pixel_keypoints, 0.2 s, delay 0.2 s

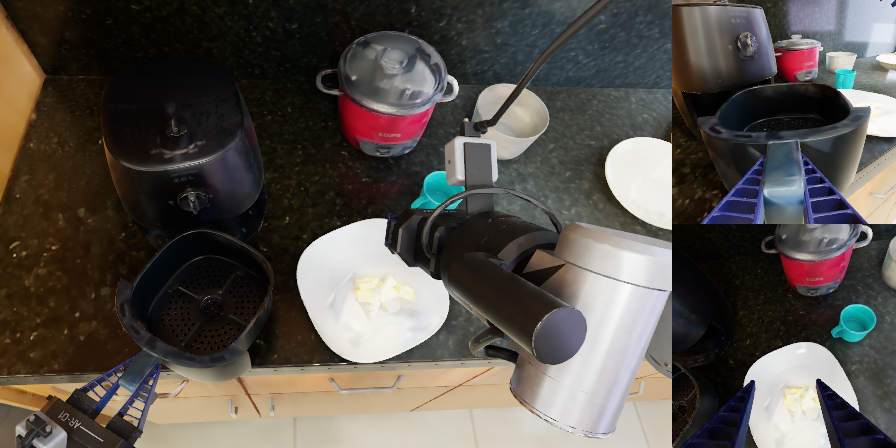R 94 -7 556, -25 -31 92, 97 1 26, 55. L -241 179 581, 47 -71 52, 88 45 -16, 27. Camera 741, 8 -48 -88

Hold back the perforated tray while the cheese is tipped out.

R626545500550491501602491499 L245829505318696509306685501
